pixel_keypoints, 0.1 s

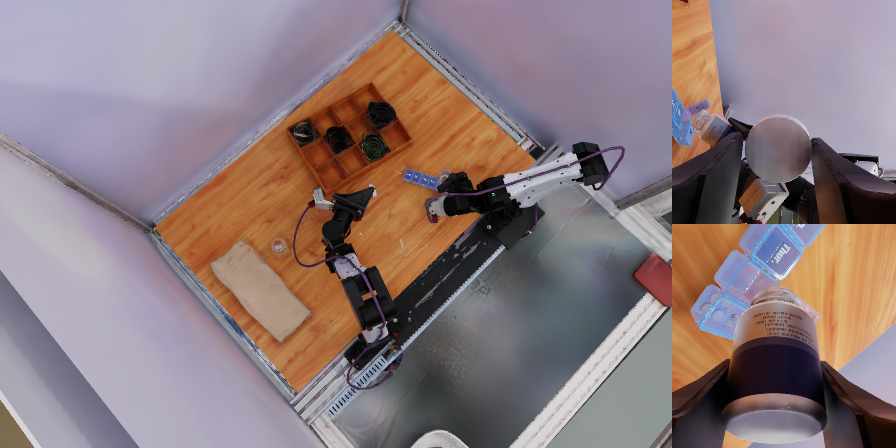R 373 -128 1463, -36 -28 89, -41 -81 -42, 49. L 94 -94 1350, 41 -88 24, 0 -26 -97, 38. Camera 1467, 1 -24 -97

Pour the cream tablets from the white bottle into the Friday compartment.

R636445497617454497610432507 L516506500532448504531456496
